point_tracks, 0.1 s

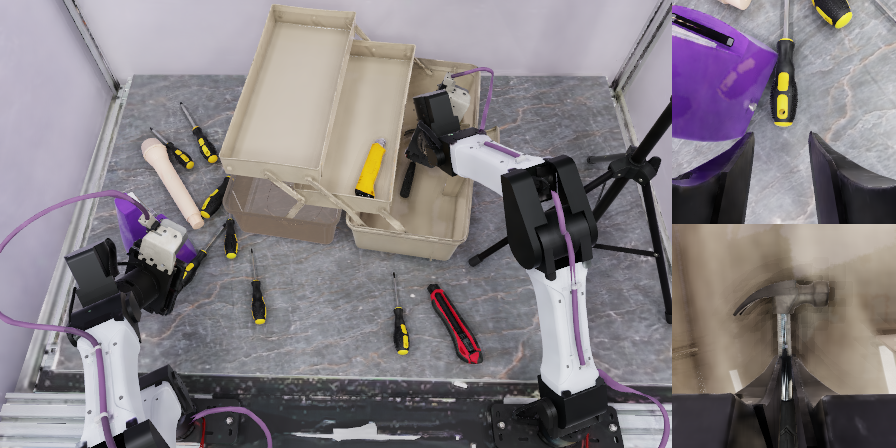R 169 -153 1159, 0 -27 96, 93 36 10, 8. L -290 95 974, 27 -31 91, 89 44 -11, 38. Camera 962, -3 -50 -87
0: (426.7, 159.5, 1.043)
1: (411.4, 147.7, 1.158)
2: (424.0, 152.8, 1.160)
10: (127.7, 309.6, 0.865)
11: (183.9, 286.1, 0.971)
12: (155.3, 270.9, 0.977)

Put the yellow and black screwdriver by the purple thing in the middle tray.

0: (426.7, 159.5, 1.043)
1: (413.3, 148.4, 1.158)
2: (422.1, 152.0, 1.160)
10: (136.6, 312.2, 0.879)
11: (188.1, 287.6, 0.988)
12: (160.4, 270.9, 0.989)
